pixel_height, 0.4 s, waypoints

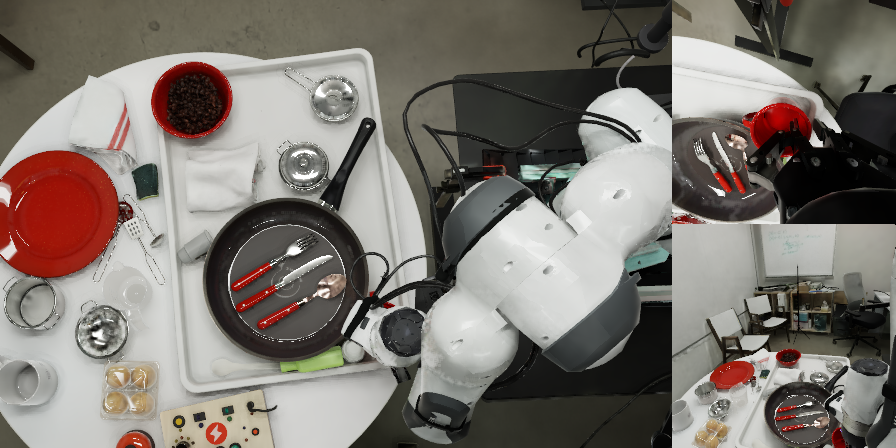R 95 1434 84, 0 100 0, 31 0 -95, 33. Camera 1497, 0 98 22, 100 0 0

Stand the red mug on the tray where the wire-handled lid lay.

R388348063500500500467
